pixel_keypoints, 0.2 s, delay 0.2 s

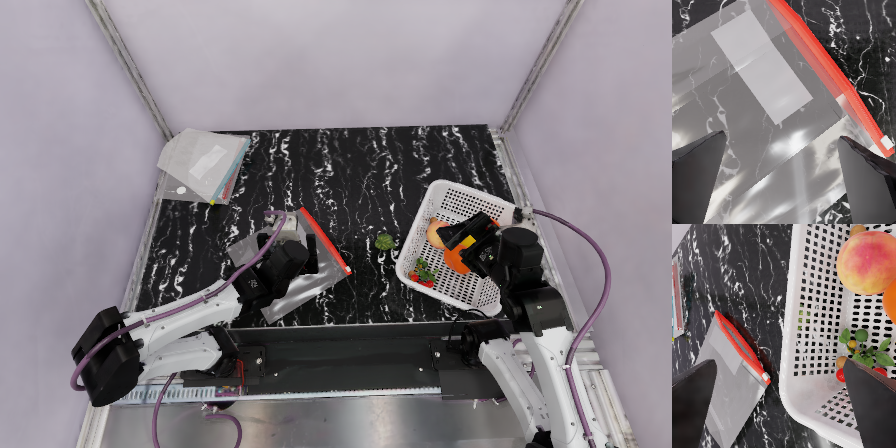R 270 38 830, -16 -50 85, 71 53 45, 88. L -101 71 928, 12 -47 88, 99 0 -14, 83. Camera 954, 0 -51 -86

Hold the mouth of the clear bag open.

R643549504614489530634544506 L471549513482514532446525500
